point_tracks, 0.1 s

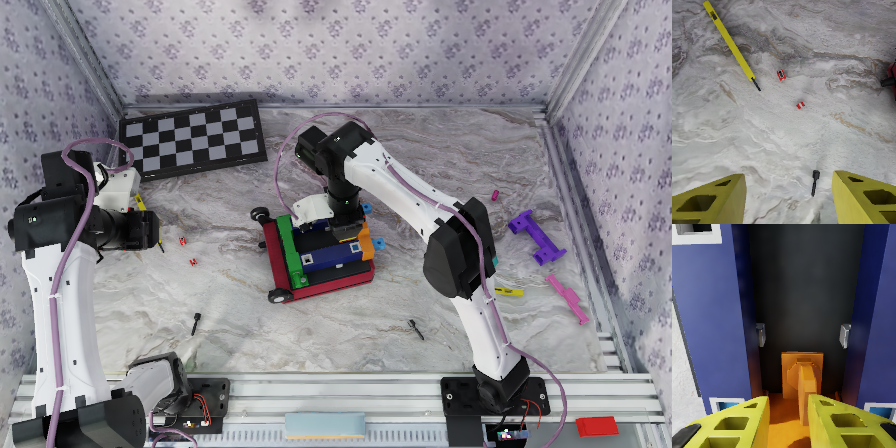R 14 8 951, 0 55 84, -26 -81 53, 19. L -342 12 802, -1 4 100, 100 -2 1, 41. Camera 953, 0 -50 -86
0: (343.7, 192.2, 0.850)
1: (345.4, 236.0, 0.941)
2: (340.3, 220.3, 0.961)
10: (100.2, 228.5, 0.682)
11: (153.1, 230.5, 0.802)
12: (116.9, 231.3, 0.802)

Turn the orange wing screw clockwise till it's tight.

0: (344.3, 190.1, 0.845)
1: (345.7, 232.5, 0.939)
2: (340.2, 216.2, 0.958)
10: (100.2, 228.5, 0.682)
11: (153.3, 230.4, 0.802)
12: (116.7, 231.3, 0.802)
